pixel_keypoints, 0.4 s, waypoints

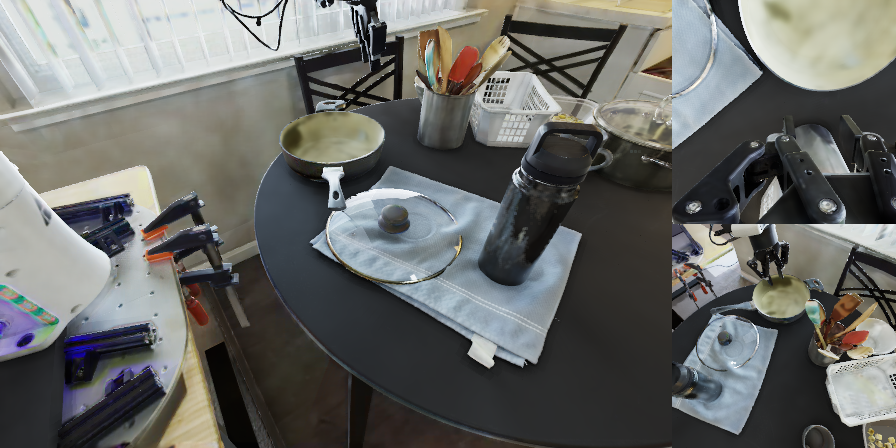R 73 -338 674, 19 60 78, -29 -72 63, 40. Camera 481, -4 -73 -69

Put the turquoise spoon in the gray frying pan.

R587114500599199508574193497
